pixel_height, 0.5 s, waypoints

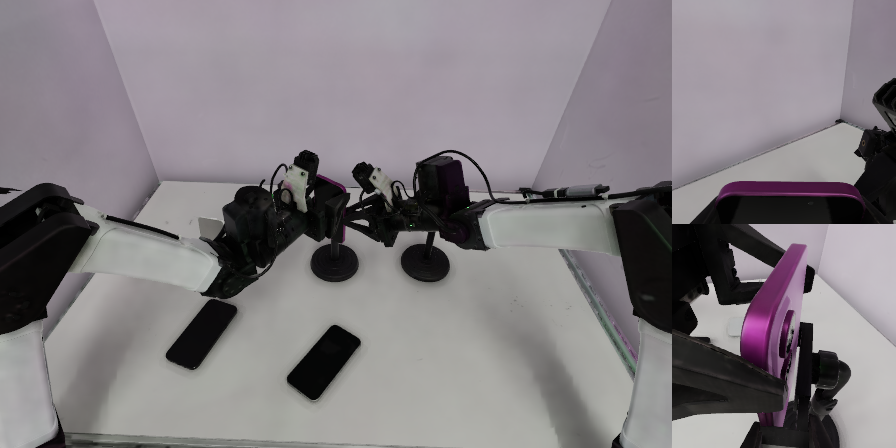R 33 451 550, -86 35 37, 37 -5 93, 25. L -11 397 560, 60 -5 80, 80 5 -59, 71. Camera 645, 1 65 76, 100 -1 0

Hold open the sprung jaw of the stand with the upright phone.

R350219188496499497475 L321194249499529504459
